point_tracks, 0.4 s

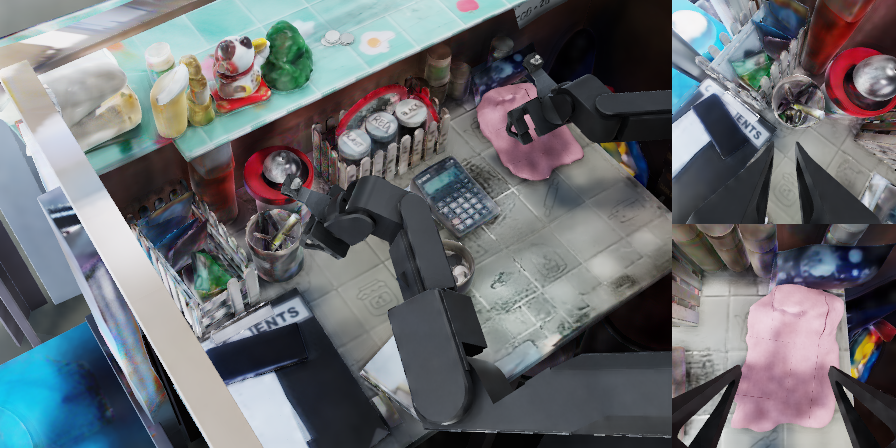R 368 -196 1595, -26 11 96, 85 -44 28, 98. L -43 21 1344, -54 29 79, 35 -78 52, 24. Camera 1267, 0 -57 -82
0: (565.0, 104.2, 1.480)
1: (506.8, 132.8, 1.578)
2: (556.0, 107.1, 1.612)
10: (350.7, 214.4, 1.249)
11: (314.0, 226.3, 1.355)
12: (303.9, 248.1, 1.332)

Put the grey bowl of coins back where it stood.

0: (574.8, 96.3, 1.441)
1: (510.0, 125.6, 1.531)
2: (555.9, 94.9, 1.573)
10: (385.3, 225.7, 1.234)
11: (353.6, 230.0, 1.348)
12: (337.5, 249.5, 1.328)
